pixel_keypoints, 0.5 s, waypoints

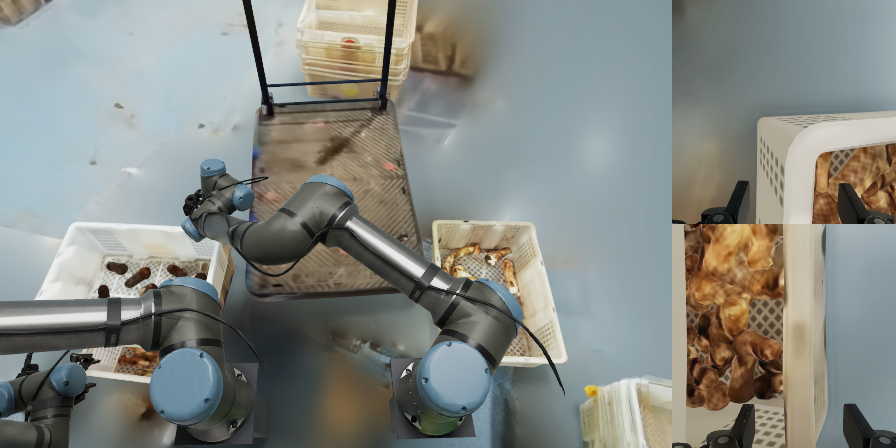R -425 67 1394, -18 77 62, 10 -61 79, 62. L -714 439 1169, 6 15 99, 9 -98 15, 62. Camera 1366, -1 -52 -85

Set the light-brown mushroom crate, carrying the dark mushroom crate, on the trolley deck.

R380489501378534512382523489 L230736501261711498258732503
